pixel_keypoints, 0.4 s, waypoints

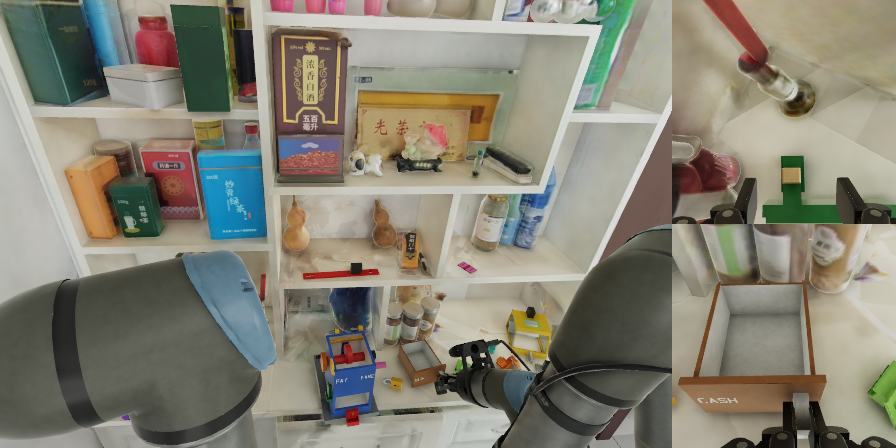R 273 391 912, -22 29 93, 96 -11 27, 11. L -283 252 949, 7 47 88, 55 72 -43, 56. Camera 817, 3 -87 -50

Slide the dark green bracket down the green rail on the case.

R634739500604731502610729499 L375621506398662499386623505
